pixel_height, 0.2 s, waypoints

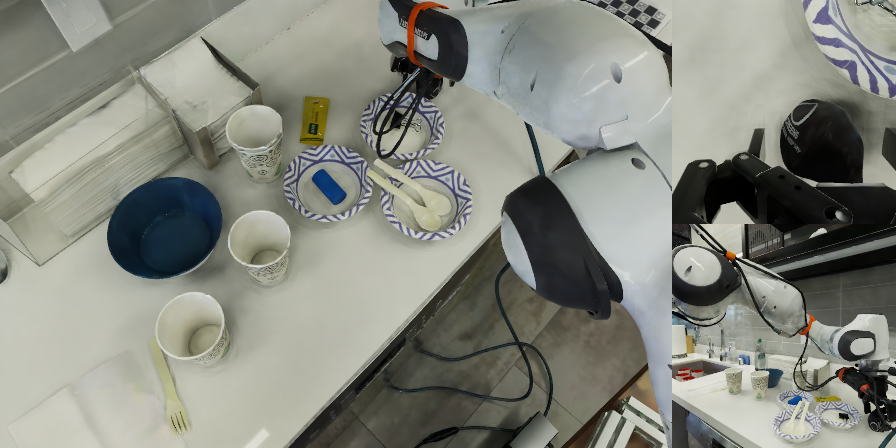R 169 736 683, -1 99 12, -100 -1 1, 82. Camera 759, 0 89 46, 100 0 0

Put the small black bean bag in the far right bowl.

R425079023502500503458
